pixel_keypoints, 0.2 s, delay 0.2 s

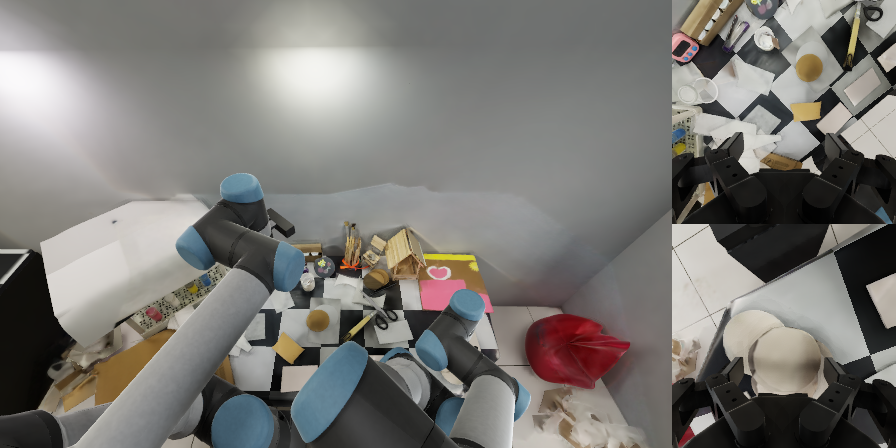R 327 397 884, 7 73 68, -90 -25 36, 85. L -181 131 782, 2 70 71, 72 49 -50, 85. Camera 962, -1 -68 -74

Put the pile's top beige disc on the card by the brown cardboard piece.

R615672508628712505589689508 L423530500
